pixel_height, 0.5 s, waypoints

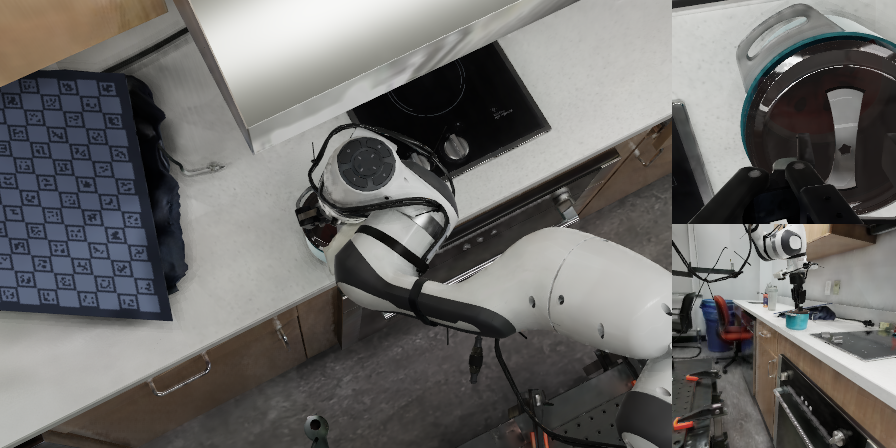R -2 1329 415, -11 99 12, -94 -6 -34, 45. Camera 1430, 0 96 29, 100 0 0

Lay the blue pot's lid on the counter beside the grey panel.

R338217101501500501455
